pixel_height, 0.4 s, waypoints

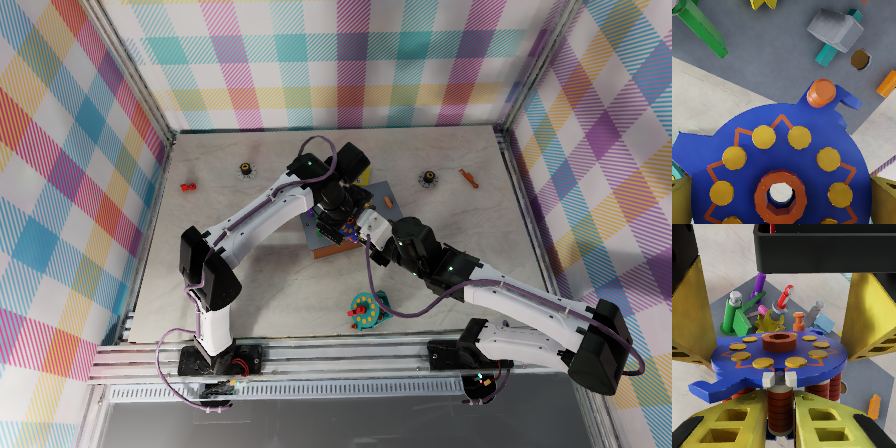R 66 750 409, -56 47 68, 59 -34 73, 12. L 34 755 437, 33 93 13, 58 -31 75, 83. Camera 959, -1 87 49, 100 1 0

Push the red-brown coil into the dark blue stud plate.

R366230205500500500488 L355223207498502496459
